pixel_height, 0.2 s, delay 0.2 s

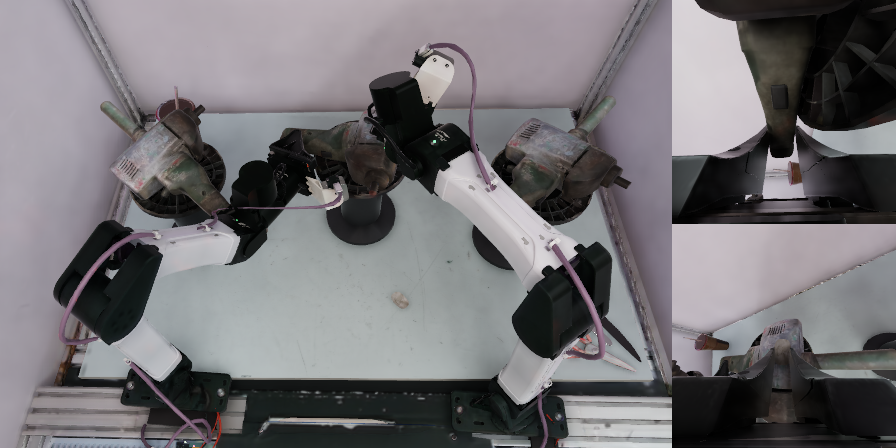R 76 649 614, 8 42 90, 91 34 -24, 24. L -98 729 632, 53 6 85, 11 98 -14, 39. Camera 967, -3 85 52, 100 4 0

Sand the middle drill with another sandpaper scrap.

R400120321508506511476 L301143238500500500461
